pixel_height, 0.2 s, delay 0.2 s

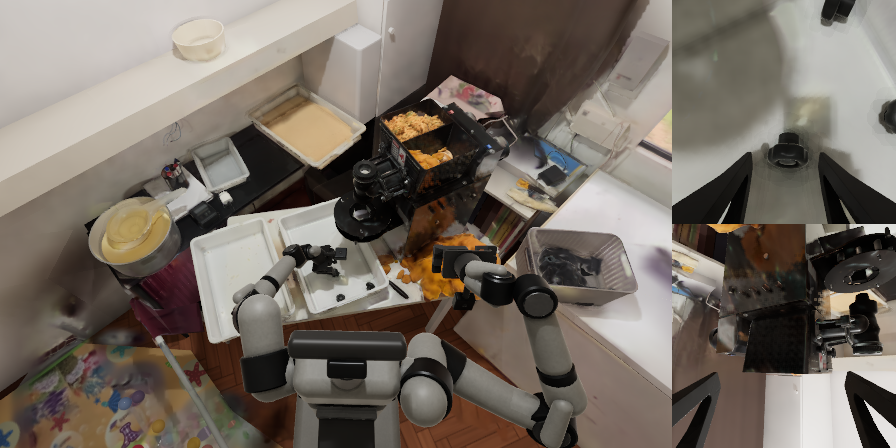R 270 763 417, 5 63 77, -100 2 5, 89. L -39 1267 619, 50 86 -4, -10 1 -99, 47. Camera 1324, -2 84 54, 100 2 0

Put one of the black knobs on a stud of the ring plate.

L334269045500500500501
